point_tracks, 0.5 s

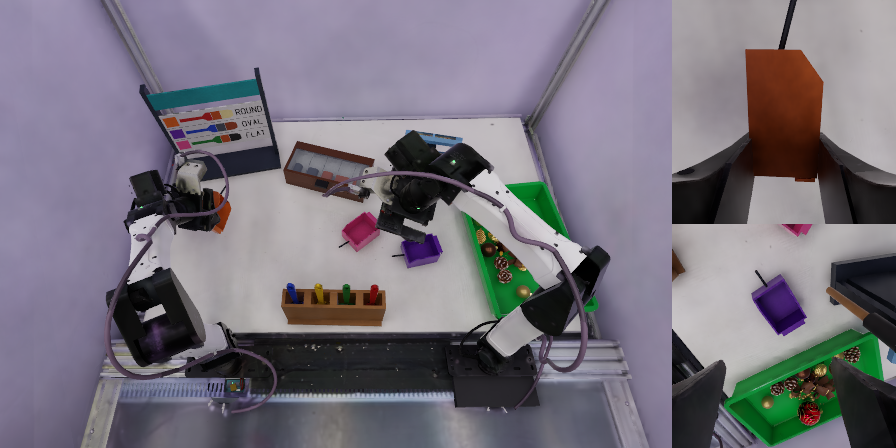R 162 -13 834, -20 24 95, 29 -91 29, 86. L -322 -22 974, 26 -24 93, 96 18 -23, 45. Camera 973, -3 -48 -88
0: (436.2, 201.4, 0.720)
1: (405.3, 240.4, 0.818)
2: (416.9, 196.0, 0.849)
10: (177.1, 226.9, 0.861)
11: (219.5, 217.5, 0.966)
12: (196.6, 213.0, 0.981)

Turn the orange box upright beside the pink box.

0: (449.4, 194.8, 0.667)
1: (399.6, 226.6, 0.763)
2: (423.2, 183.4, 0.793)
10: (197.8, 227.2, 0.835)
11: (235.3, 207.3, 0.931)
12: (228.5, 206.2, 0.938)
